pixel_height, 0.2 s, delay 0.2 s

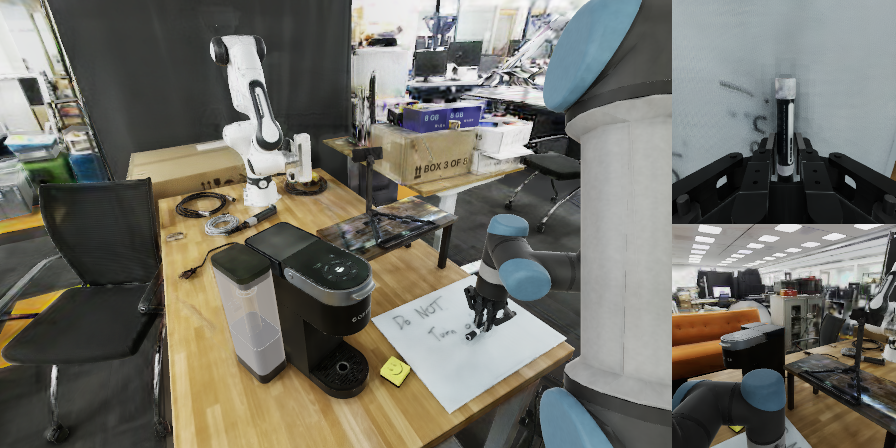R 360 646 607, 0 100 0, 56 0 -83, 16. Camera 682, -2 49 87, 100 3 0

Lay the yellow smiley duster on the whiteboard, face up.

R485318053500500500563
